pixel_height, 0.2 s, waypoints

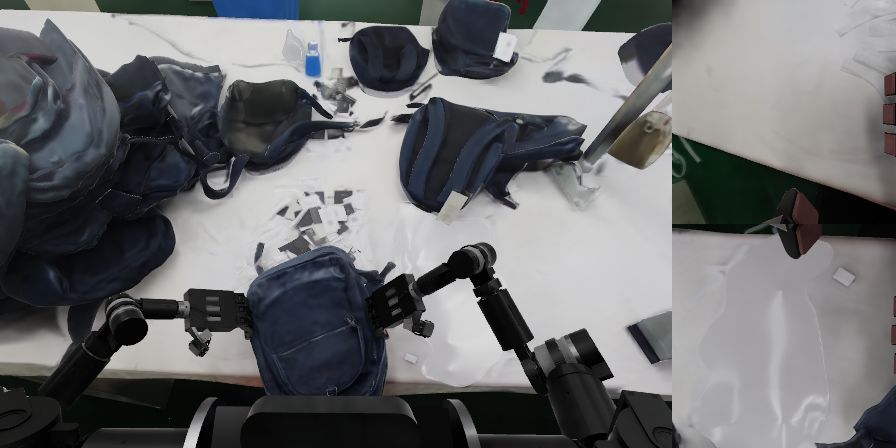R 225 1214 345, 13 67 -73, -32 73 61, 110, tips -37 85 165, 37 205 224, 33 232 200, 34 250 167. L -359 1239 310, 31 63 -71, -24 -67 -70, 111, tips -32 -92 164, 29 -211 209, 23 -239 185, 22 -256 154. Camera 1390, 0 87 49, 100 0 0

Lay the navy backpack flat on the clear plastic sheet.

R421323177500501501502t500500500m499500500r500500500 L223337152500500499502t500500500i501501499m500500500r500500500
